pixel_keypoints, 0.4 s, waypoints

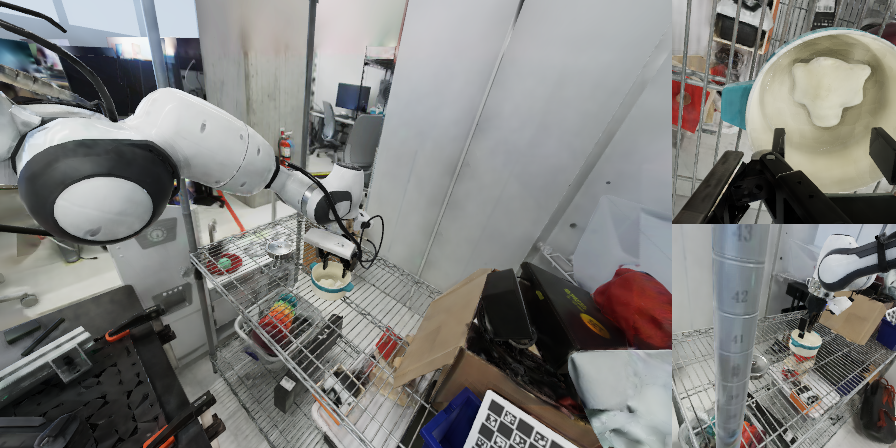R -4 148 794, -11 85 51, -89 -31 34, 64. Camera 587, 12 -86 -49

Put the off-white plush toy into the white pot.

R505485431516548426483529439
